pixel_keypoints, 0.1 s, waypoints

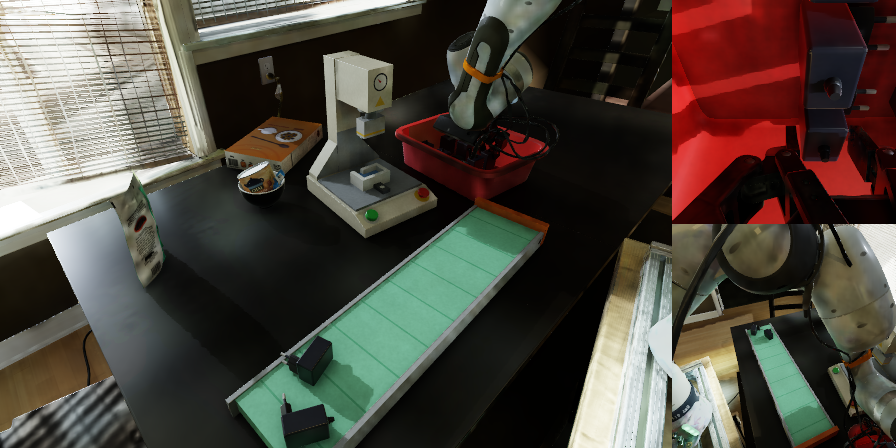R 419 -197 1054, 44 55 71, -54 -47 70, 41. Camera 535, -4 -81 -59

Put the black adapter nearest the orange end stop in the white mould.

R641326463660385462639372469
